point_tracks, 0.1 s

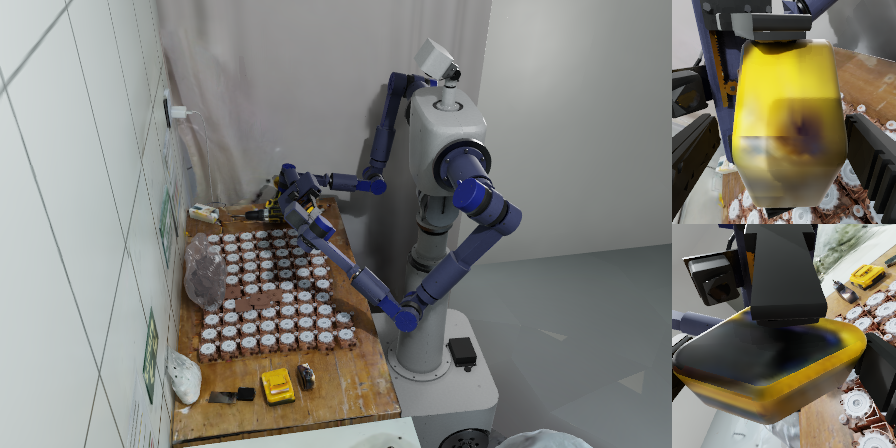R -96 -35 1926, 26 58 -77, -73 64 24, 66. L -96 -27 1919, -4 -30 95, 69 69 24, 55. Camera 1291, 0 -83 -56
0: (298.3, 193.2, 2.018)
1: (315.8, 204.6, 1.916)
2: (296.8, 221.8, 1.936)
10: (305.9, 226.9, 1.805)
11: (314.4, 223.5, 1.929)
12: (298.2, 207.4, 1.910)

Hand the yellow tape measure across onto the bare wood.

0: (298.3, 193.2, 2.018)
1: (311.3, 208.6, 1.920)
2: (301.2, 217.7, 1.931)
10: (305.9, 226.7, 1.807)
11: (310.0, 219.1, 1.925)
12: (302.5, 211.7, 1.917)
